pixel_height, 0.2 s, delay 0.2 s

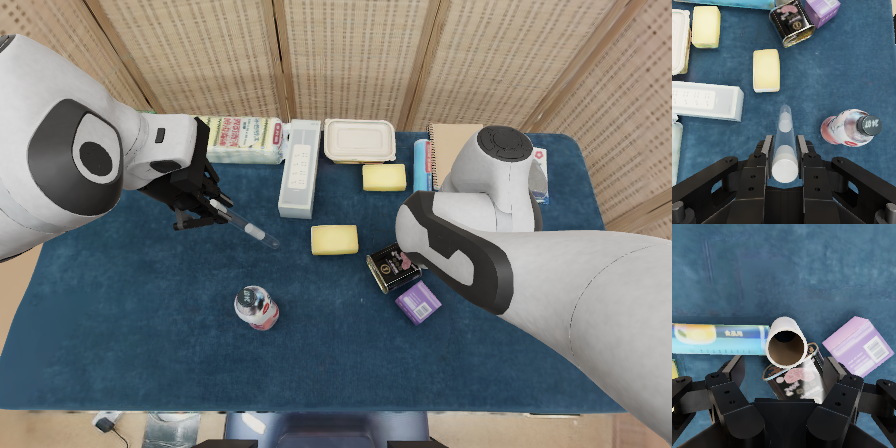R 222 712 274, 1 100 -2, -8 -2 -100, 70. L -181 547 260, 38 93 0, 1 0 -100, 20. Camera 850, 1 92 39, 100 -2 0

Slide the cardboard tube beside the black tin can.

R440240141502490500499 L221209304500500500480
